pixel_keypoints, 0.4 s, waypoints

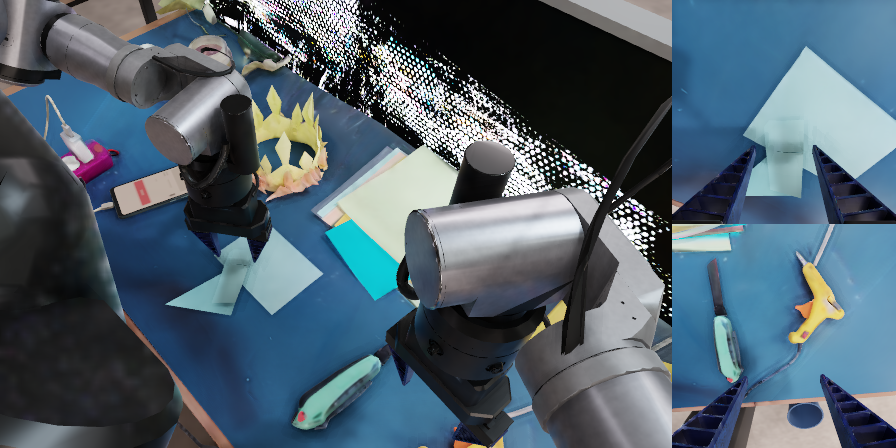R 104 195 568, 1 60 80, 64 62 -46, 74. L -157 46 832, 1 60 80, 98 14 -11, 58. Camera 720, 0 -60 -80

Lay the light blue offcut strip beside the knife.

R614705500564718502629824499 L390484519425558517381548516
